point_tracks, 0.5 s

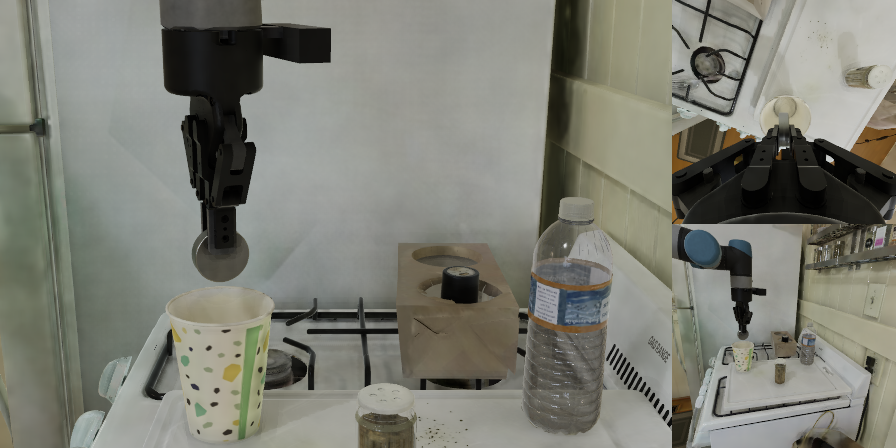R -94 2 668, -1 96 27, 40 25 -88, 11. Camera 429, 0 -96 -27
0: (213.7, 74.5, 0.635)
1: (213.3, 221.4, 0.682)
2: (223.9, 231.4, 0.654)

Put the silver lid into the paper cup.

0: (210.3, 125.4, 0.644)
1: (211.8, 269.1, 0.685)
2: (218.4, 276.6, 0.668)
